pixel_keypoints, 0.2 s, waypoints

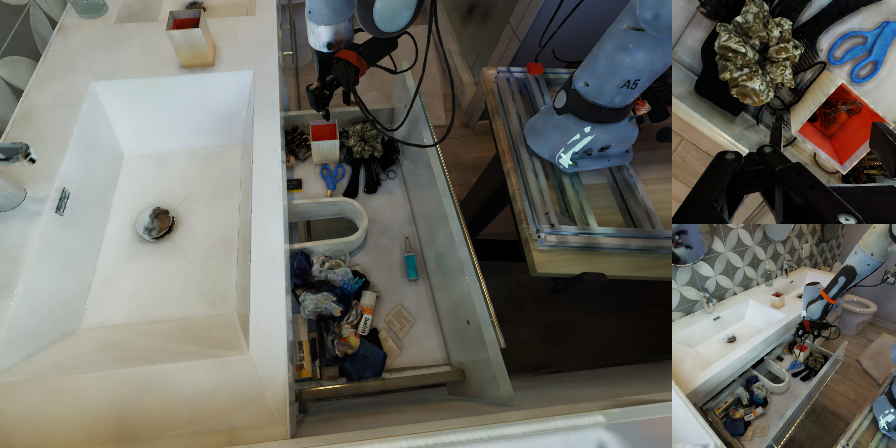R 2 -274 746, 7 49 87, -71 63 -30, 63. Camera 435, 0 -45 -89

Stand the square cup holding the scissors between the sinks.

R498272505496316521491360493
